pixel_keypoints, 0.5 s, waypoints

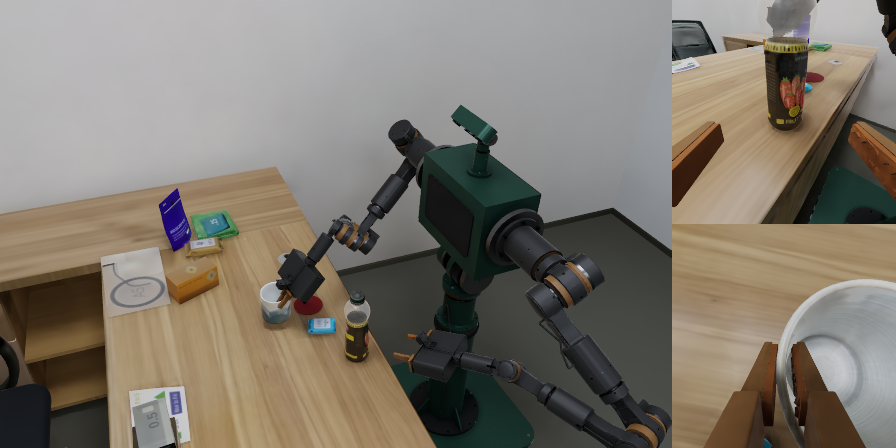R -163 232 1788, -57 80 19, -50 -52 69, 7. L 185 327 1628, -81 -9 58, 54 -48 69, 72. Base. Head 0 48. Camera 1314, 0 -83 -56

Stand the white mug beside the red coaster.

R481530559457572568456566565 L610697500577667500561698500 B500500500 E500500
